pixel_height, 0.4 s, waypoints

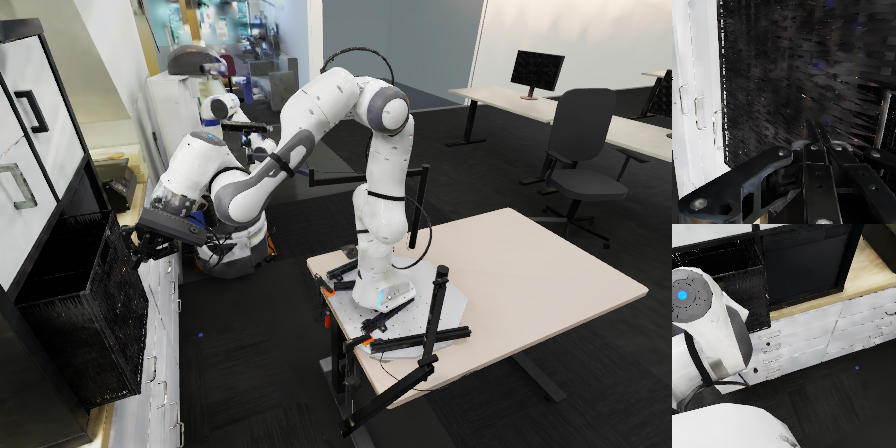R -456 500 626, -57 79 -23, -73 -62 -30, 1. Camera 791, 0 53 85, 100 0 0

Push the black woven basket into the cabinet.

R113281260500500500501
